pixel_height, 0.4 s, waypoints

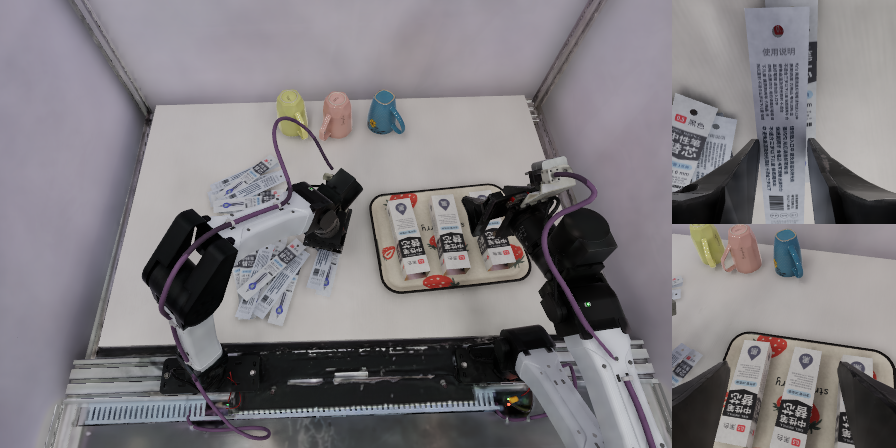R 266 626 380, -33 16 93, 94 8 32, 83. L -32 851 380, 8 96 28, 96 0 -26, 34. Camera 907, -1 89 46, 100 1 0

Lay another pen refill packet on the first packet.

R489195281500500500500 L332249039504497500495
